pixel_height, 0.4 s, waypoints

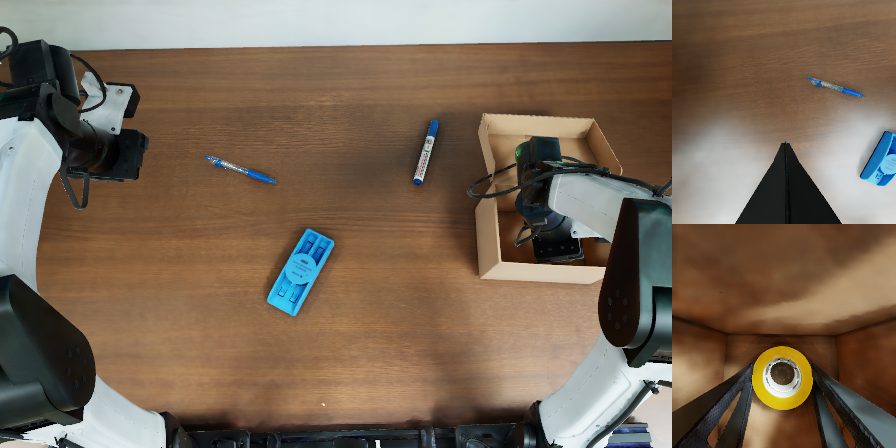R 399 770 257, 57 82 -5, -5 -2 -100, 54. L -303 628 334, 4 95 32, 100 -1 -9, 0. Camera 791, 1 94 35, 100 -1 0

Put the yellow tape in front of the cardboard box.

R573230060500500500485 L130163163501501500500
